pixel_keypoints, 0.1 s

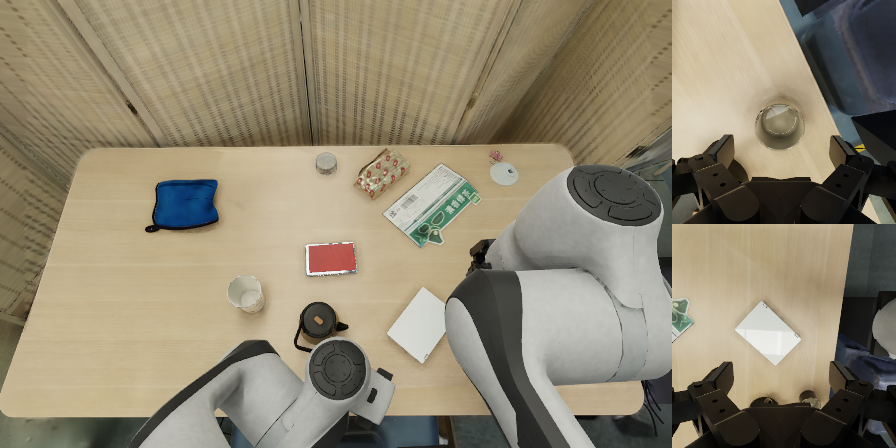R 226 125 596, 1 46 89, 7 89 -46, 85. L 4 313 749, 0 43 90, -46 80 -38, 85. Camera 895, -1 -43 -90

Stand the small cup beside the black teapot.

L503730517490776513515696515
